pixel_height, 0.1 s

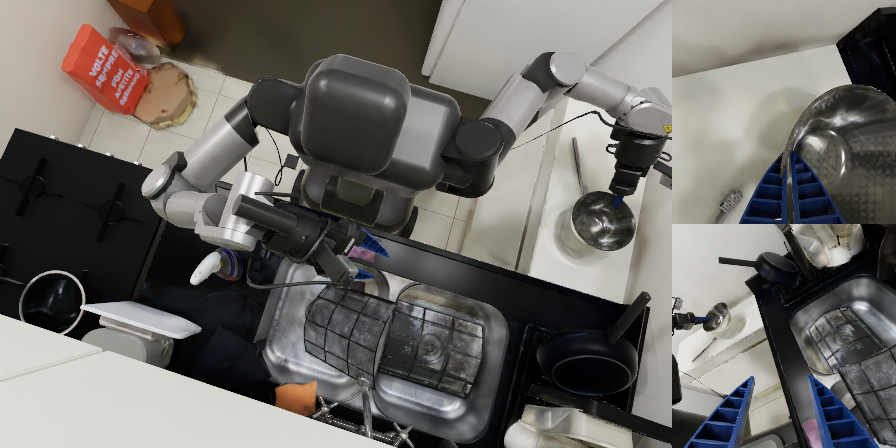R 79 758 41, 81 52 -27, -52 42 -74, 49. L 773 1013 217, 19 77 -61, -57 -42 -70, 3. Camera 1099, 0 99 16, 100 0 0

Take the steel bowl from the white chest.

R375263341500500500501 L616205088499500500497
